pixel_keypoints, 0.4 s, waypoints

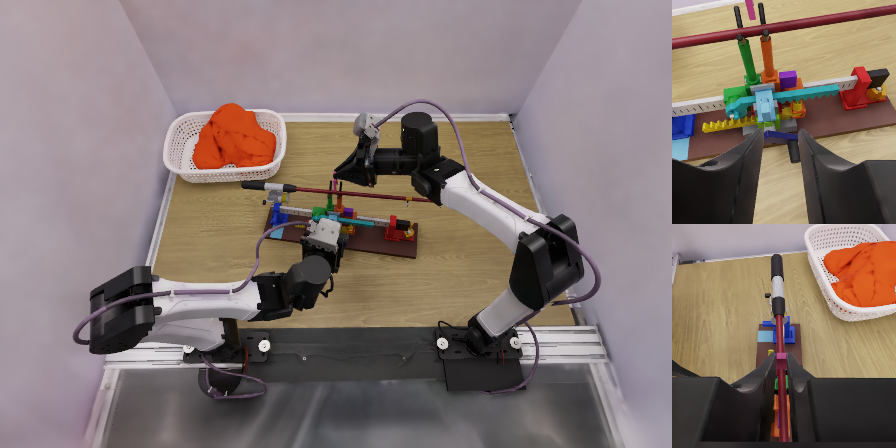R 6 -118 835, -97 -4 24, 15 -87 47, 9. L -11 31 864, 31 -73 60, 95 28 -15, 31. Camera 938, 1 -49 -87

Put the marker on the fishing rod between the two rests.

R554428517502434518502424513 L477582500507525499484514501
